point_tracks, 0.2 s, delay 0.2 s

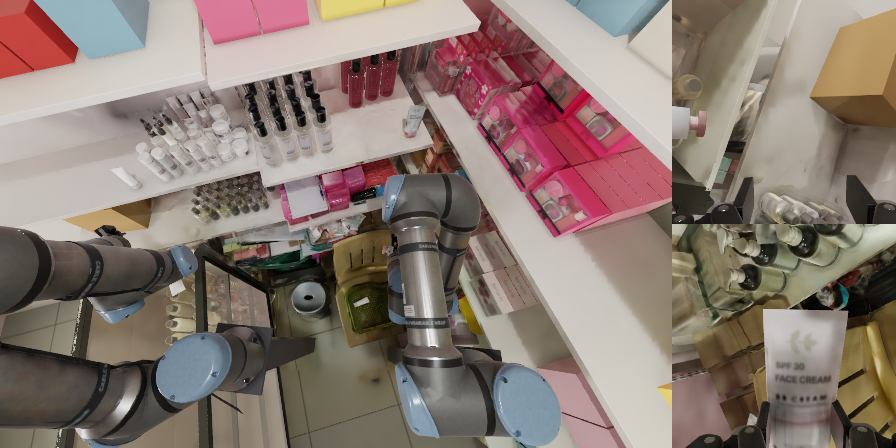R 255 124 1076, 18 -16 97, -14 97 19, 44. L -653 63 792, -39 -4 92, -52 -82 -26, 66. Camera 650, -6 -41 -91
0: (397.0, 261.4, 0.959)
1: (396.7, 245.7, 1.070)
2: (393.9, 259.9, 1.082)
10: (114.1, 249.1, 0.682)
11: (120.0, 233.0, 0.781)
12: (139.9, 254.6, 0.803)

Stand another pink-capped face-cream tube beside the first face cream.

0: (402.0, 241.7, 0.833)
1: (398.9, 223.6, 0.937)
2: (401.3, 229.1, 0.944)
10: (121.9, 255.4, 0.723)
11: (126.8, 253.2, 0.828)
12: (155.0, 260.4, 0.846)
